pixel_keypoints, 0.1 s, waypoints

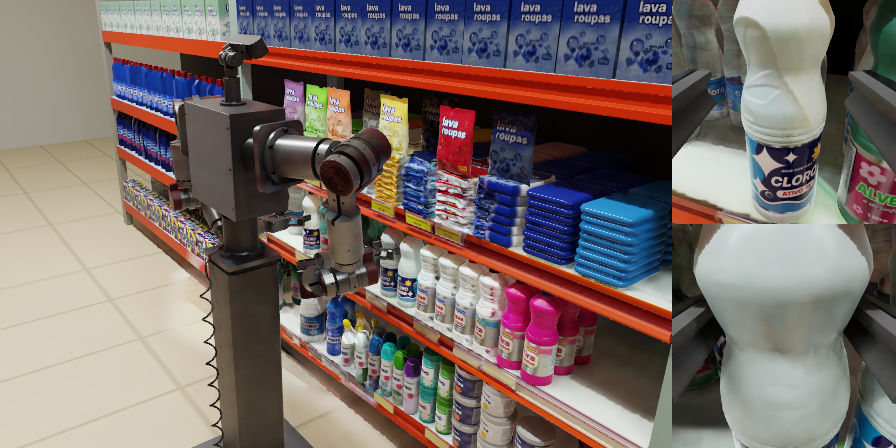R 185 71 1911, 77 -12 63, 63 28 -72, 65. L -131 -34 2197, 59 -20 79, 81 20 -55, 72. Camera 892, 0 -94 -34

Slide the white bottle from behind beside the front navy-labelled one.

R530543501547528502567542498 L444496500476490499455483501
